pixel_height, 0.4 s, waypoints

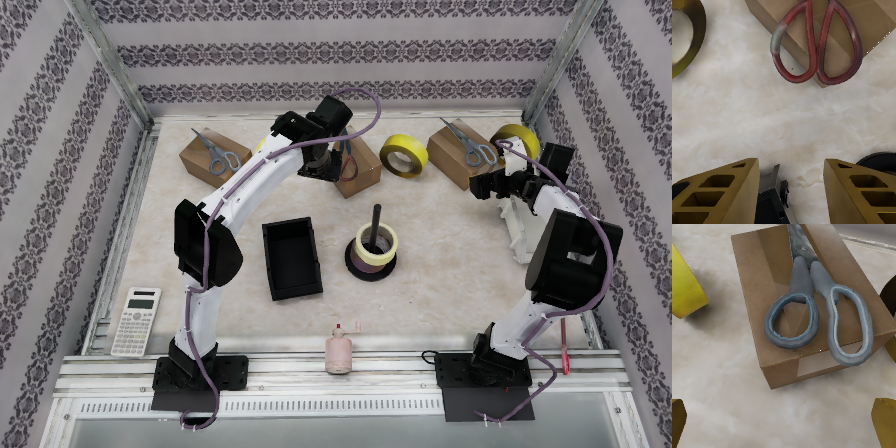R 372 838 614, -32 61 73, 92 3 38, 92. L -41 767 574, 6 91 40, 98 2 -20, 32. Camera 961, -1 87 49, 100 1 0

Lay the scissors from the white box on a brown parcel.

R499171176512499500501 L322171194500500500499
